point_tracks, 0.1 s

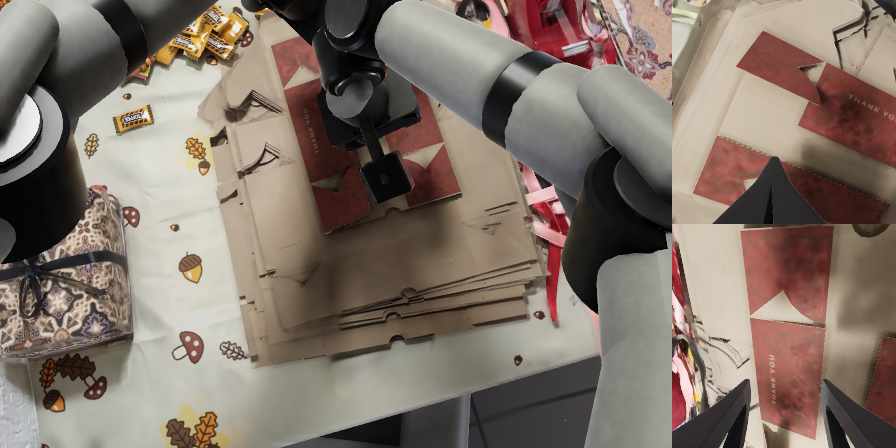R 69 -120 722, 44 10 89, -86 34 38, 44. L -2 -242 735, 38 5 92, 65 70 -30, 0. Camera 760, -10 -22 -97
0: (352.4, 93.1, 0.615)
1: (418.8, 111.6, 0.710)
2: (370.5, 133.2, 0.734)
10: (289.0, -17.3, 0.624)
11: (339.5, 28.7, 0.732)
12: (328.8, 18.8, 0.738)

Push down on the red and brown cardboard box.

0: (348.0, 94.9, 0.616)
1: (413.9, 114.1, 0.712)
2: (365.2, 135.9, 0.736)
10: (293.7, -13.8, 0.629)
11: (344.0, 31.5, 0.736)
12: (333.5, 21.5, 0.743)
